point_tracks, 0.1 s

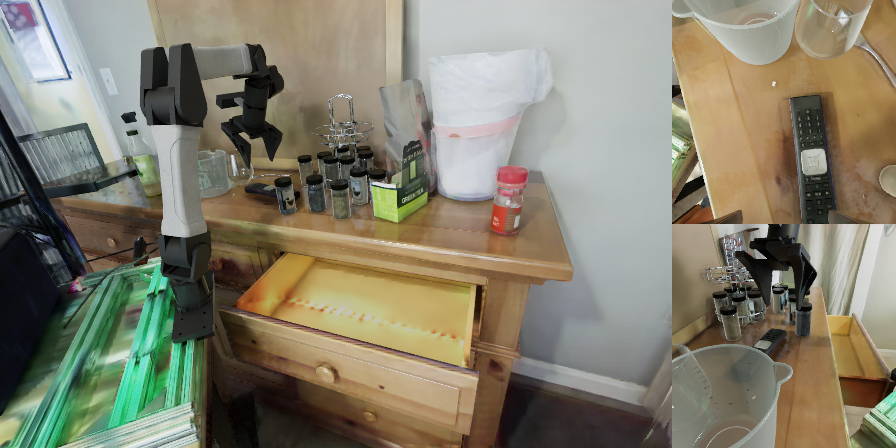R -205 -172 882, -26 69 68, 66 -38 64, 73. Camera 360, -9 -88 -46
0: (265.4, 120.6, 0.801)
1: (245.8, 165.2, 0.852)
2: (273.9, 156.3, 0.913)

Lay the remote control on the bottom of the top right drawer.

0: (269.3, 122.0, 0.825)
1: (250.9, 166.6, 0.872)
2: (276.8, 157.4, 0.935)
